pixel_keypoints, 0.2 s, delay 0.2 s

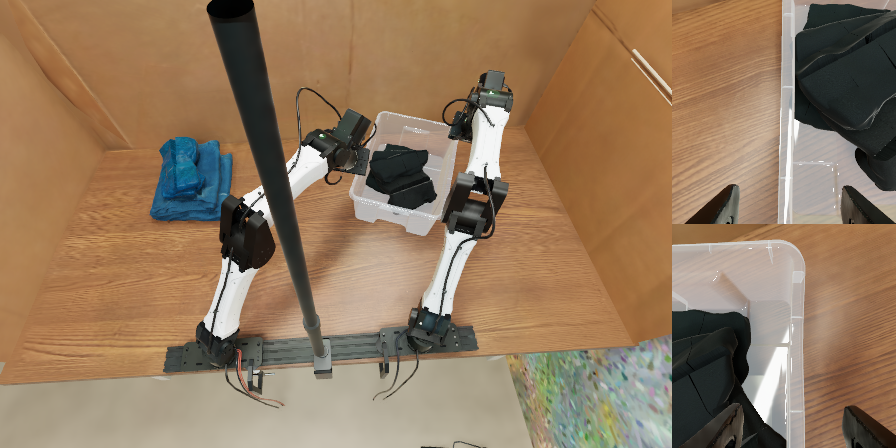R 366 -252 981, 9 4 99, 95 29 -10, 50. L 51 -172 941, 25 -8 97, 95 20 -23, 50. Camera 926, -1 -52 -85

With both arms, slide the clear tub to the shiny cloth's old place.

done
